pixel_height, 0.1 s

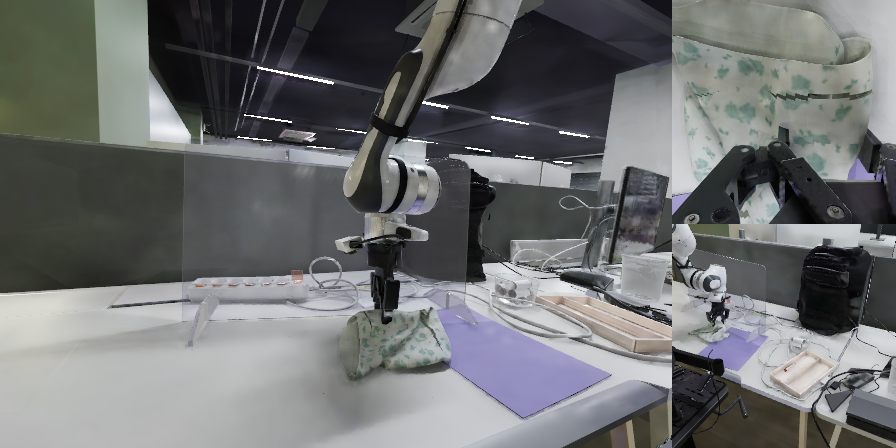R 113 258 564, 2 99 -16, -9 16 98, 56. Camera 290, 1 10 99, 100 -5 0

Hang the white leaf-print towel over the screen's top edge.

R383321031500500500460
